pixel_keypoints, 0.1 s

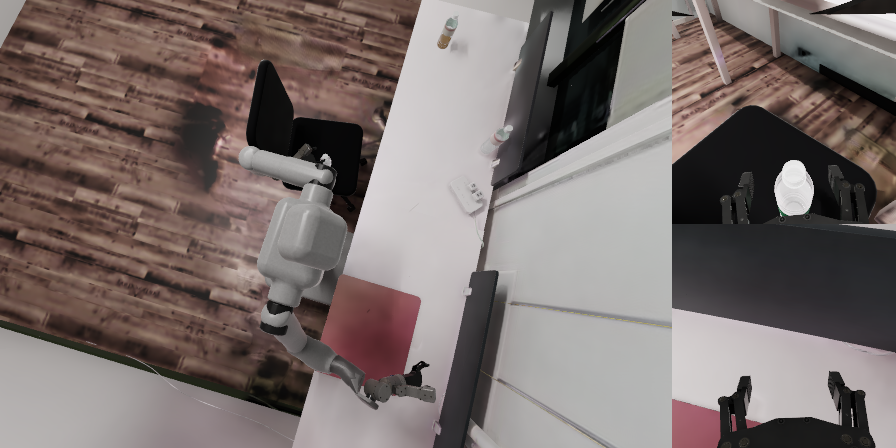R 348 584 1194, 82 10 56, -1 99 -16, 72. L -88 -357 1603, 74 -43 52, 57 81 -15, 72. Camera 1486, 0 -17 -99

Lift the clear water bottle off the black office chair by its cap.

L466408504488407504478386504
